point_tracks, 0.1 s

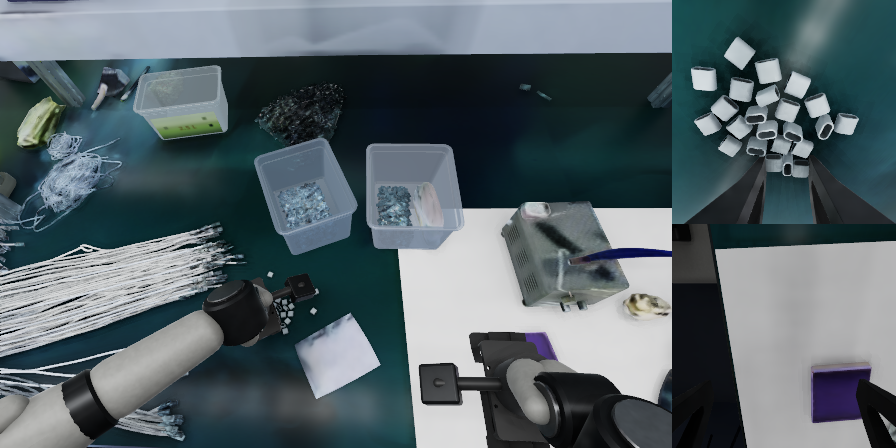R 207 232 458, 2 54 84, 4 -84 54, 89. L -138 190 654, 3 50 87, 44 78 -46, 26. Camera 669, -3 -49 -87
0: (530.6, 383.7, 0.357)
1: (498.0, 444.7, 0.429)
2: (481.5, 353.9, 0.488)
10: (248.3, 304.5, 0.550)
11: (268.2, 333.7, 0.643)
12: (260.1, 311.9, 0.665)

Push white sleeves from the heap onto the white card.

0: (530.6, 383.7, 0.357)
1: (497.9, 444.6, 0.429)
2: (481.5, 354.0, 0.488)
10: (248.3, 304.5, 0.550)
11: (267.4, 331.6, 0.645)
12: (260.8, 313.8, 0.663)
